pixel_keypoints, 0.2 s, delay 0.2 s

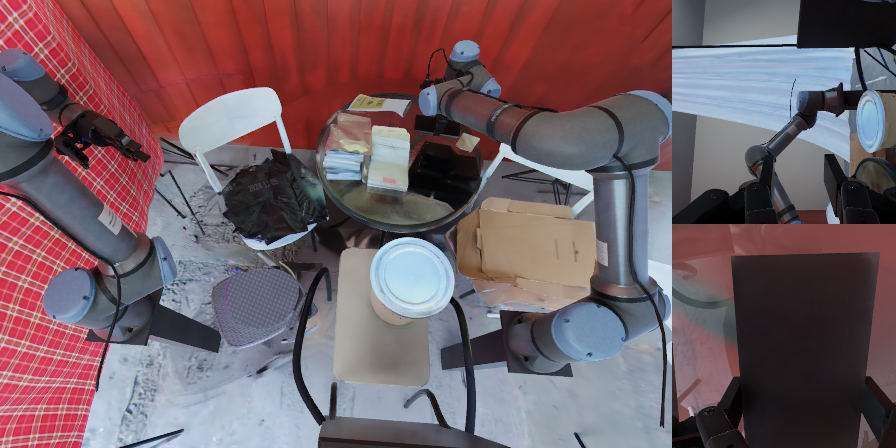R 374 -360 1226, 0 44 90, 21 -88 43, 75. L -471 -172 797, 87 45 -21, -1 44 90, 36. Camera 946, 1 -44 -90

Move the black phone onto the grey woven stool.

R614297445603347457604330444 L270364500312405504298381496
